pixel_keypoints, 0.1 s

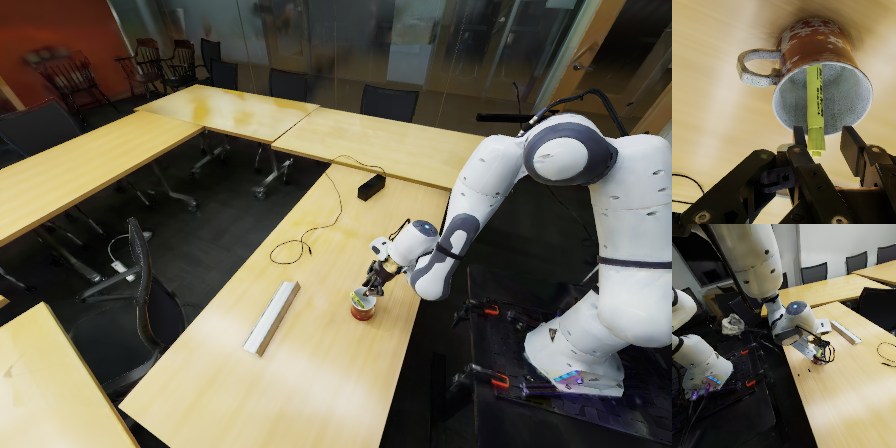R 107 231 956, -40 64 66, -3 71 -71, 33. Camera 978, -1 -71 -70

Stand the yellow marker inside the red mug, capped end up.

R547555450534572469534602446
